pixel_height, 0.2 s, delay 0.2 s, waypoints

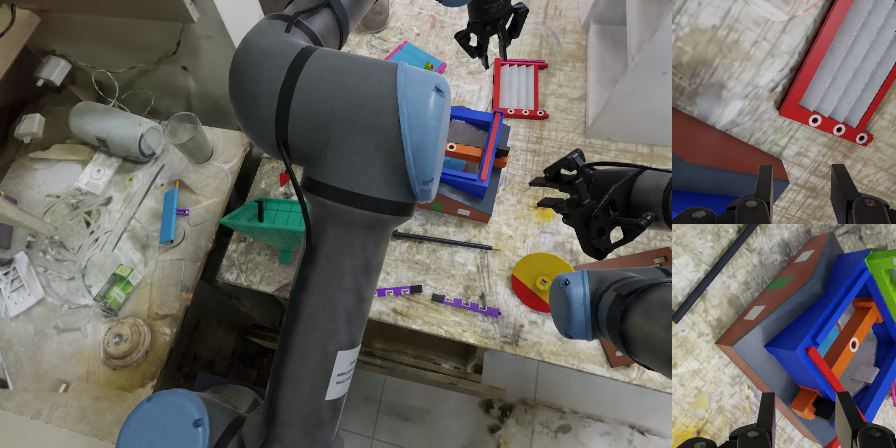R 248 663 328, -43 77 48, -39 -63 67, 33. L 229 716 662, 24 96 -13, 94 -19 29, 32. Camera 885, -12 91 40, 99 13 0

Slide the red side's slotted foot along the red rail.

R542192222500499499499 L504063155498482506501
